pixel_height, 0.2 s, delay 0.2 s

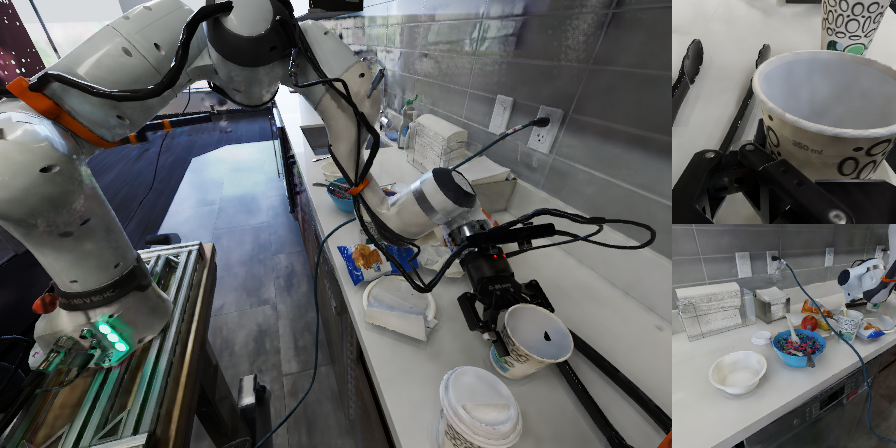R 285 422 266, 19 42 -89, -98 -1 -21, 78. Camera 496, -2 55 83, 100 3 0

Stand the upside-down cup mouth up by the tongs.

R530356058499499499501
